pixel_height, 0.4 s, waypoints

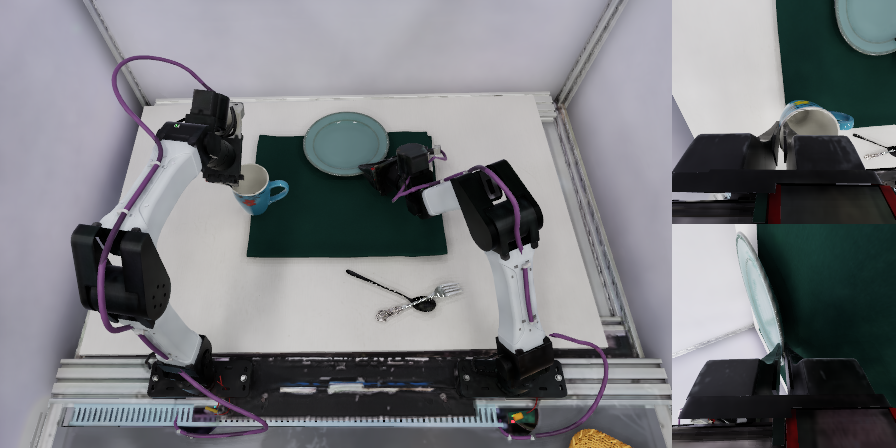R 45 927 671, -41 49 77, 22 87 -44, 6. L -241 790 549, 4 88 47, 100 0 -8, 6. Camera 957, -3 87 48, 100 3 0

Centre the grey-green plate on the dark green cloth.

R367156095500499499494 L233179168500500500494
